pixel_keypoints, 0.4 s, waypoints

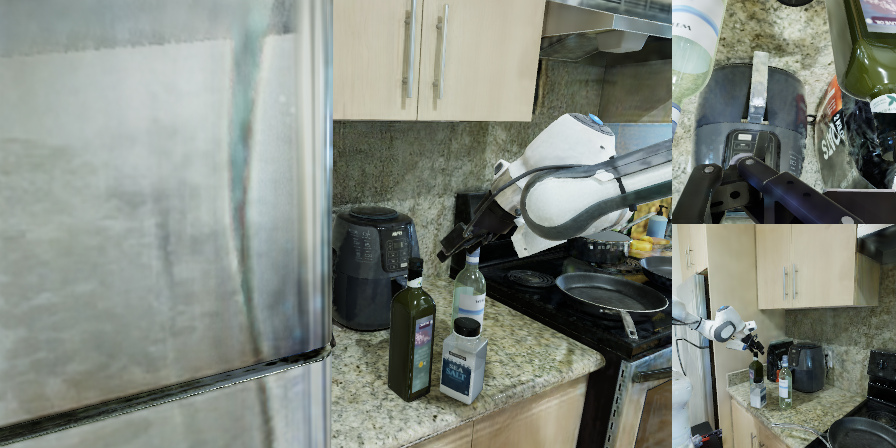R 243 65 820, -38 64 67, -80 14 -58, 88. Camera 575, 0 -97 -24

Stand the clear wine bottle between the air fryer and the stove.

R679479598666526582630532618
